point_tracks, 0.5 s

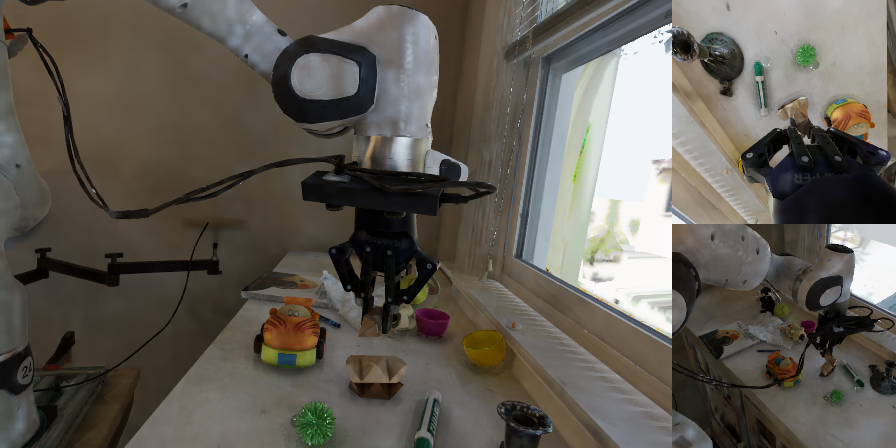R 50 117 464, -6 99 15, -91 -12 40, 21. Camera 266, 8 -99 -14
0: (385.4, 222.7, 0.445)
1: (393.6, 323.6, 0.456)
2: (361.6, 316.3, 0.472)

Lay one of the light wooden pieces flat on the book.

0: (361.7, 185.0, 0.511)
1: (360.9, 273.0, 0.523)
2: (347.5, 270.5, 0.531)
